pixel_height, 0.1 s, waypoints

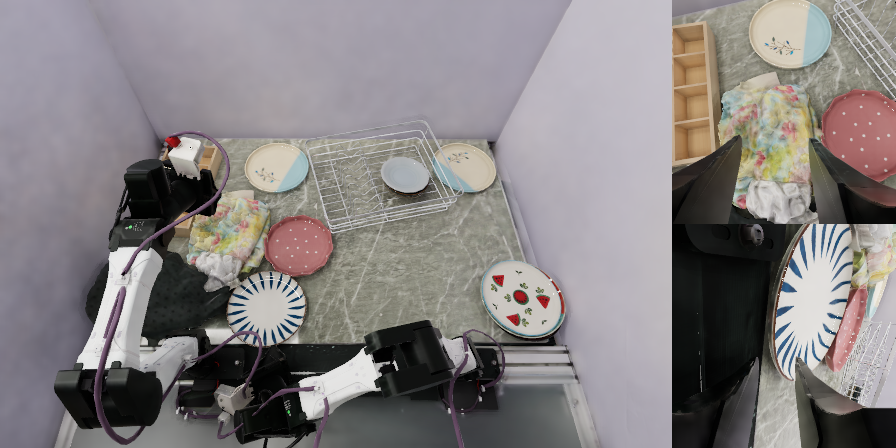R -137 910 188, -49 54 68, -14 -82 55, 31. L -280 675 499, 23 43 87, 97 0 -25, 54. Camera 955, 2 85 52, 100 -2 0

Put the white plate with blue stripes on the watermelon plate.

R271358038498499500501 L206189280499500499500
